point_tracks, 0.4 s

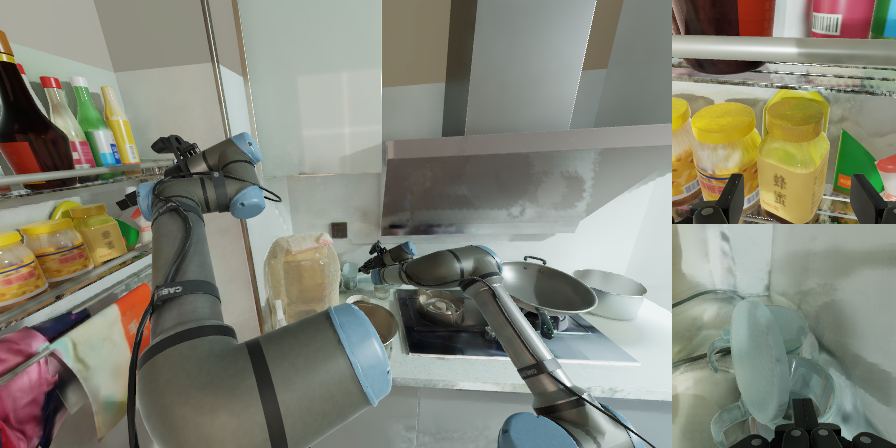R 122 248 1316, -75 41 52, 36 -40 84, 1. L -482 -52 583, -92 39 5, -7 -30 95, 71. Camera 757, -6 -95 -30
0: (377.5, 262.8, 1.254)
1: (358.2, 271.2, 1.308)
2: (359.3, 269.1, 1.325)
10: (178.1, 182.4, 0.577)
11: (146.3, 198.5, 0.626)
12: (118.6, 206.7, 0.540)

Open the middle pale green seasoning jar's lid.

0: (379.4, 266.1, 1.217)
1: (359.4, 274.5, 1.270)
2: (360.4, 272.2, 1.287)
10: (178.1, 182.4, 0.577)
11: (146.4, 198.5, 0.627)
12: (118.4, 206.7, 0.539)
